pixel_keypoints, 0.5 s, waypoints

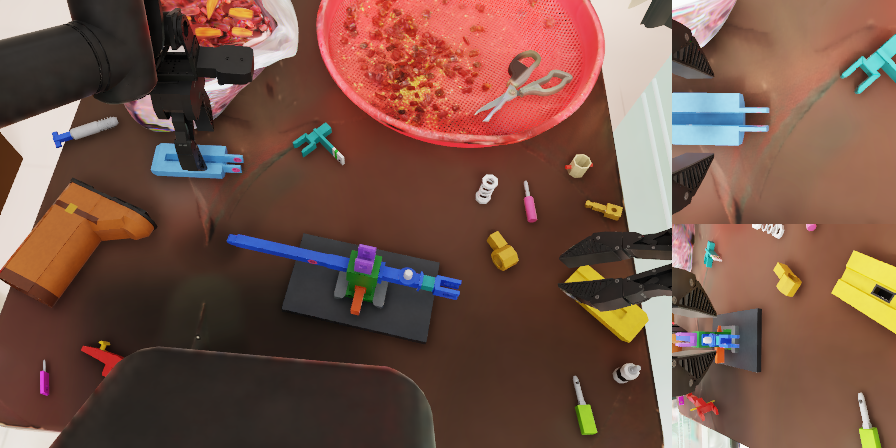R 290 62 685, -68 18 71, -22 87 -44, 32. L -220 -125 918, 1 44 90, -4 90 -44, 71. Camera 819, 0 -45 -89

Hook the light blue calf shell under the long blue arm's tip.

R843555500736545501734608498 L349321503363428501372355504
